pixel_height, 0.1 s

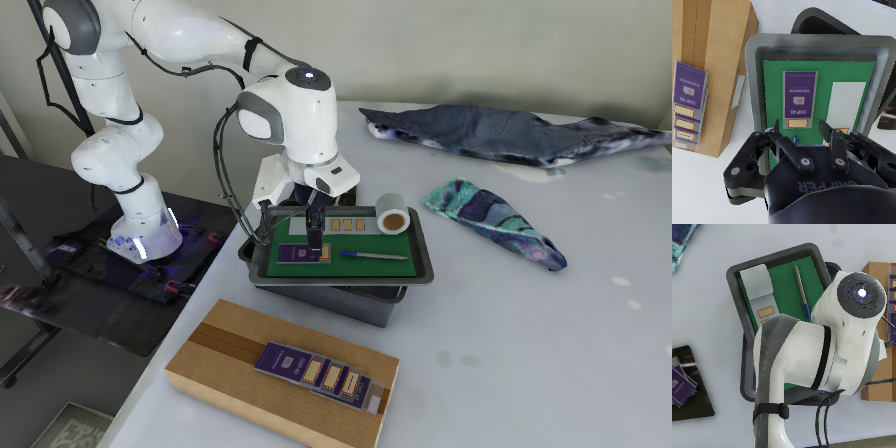R -36 548 608, 0 100 3, 0 -3 100, 68. Camera 714, 0 64 77, 100 0 0

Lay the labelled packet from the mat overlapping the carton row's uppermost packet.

R303243159497498501499
